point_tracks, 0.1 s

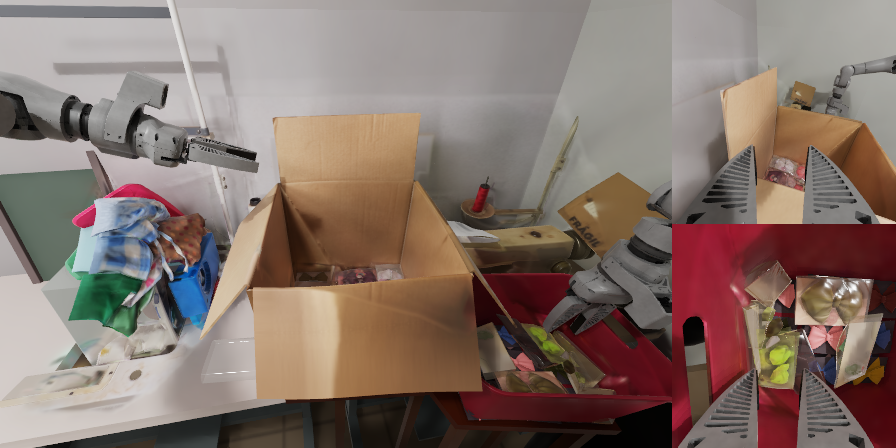R 520 236 623, -9 78 62, -100 -7 -6, 57. L -170 -125 532, 90 15 40, 30 46 -84, 68. Base. Camera 653, -1 -84 -54
0: (598.7, 294.5, 0.548)
1: (577.9, 327.3, 0.625)
2: (546.4, 325.6, 0.621)
10: (180.4, 143.8, 0.484)
11: (250.4, 166.8, 0.495)
12: (249.0, 154.9, 0.569)
base: (0.000, 0.000, 0.000)

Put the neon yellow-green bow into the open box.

0: (594.3, 294.9, 0.554)
1: (573.9, 327.3, 0.631)
2: (542.3, 324.9, 0.628)
10: (180.3, 143.8, 0.484)
11: (250.3, 166.8, 0.495)
12: (249.0, 154.9, 0.569)
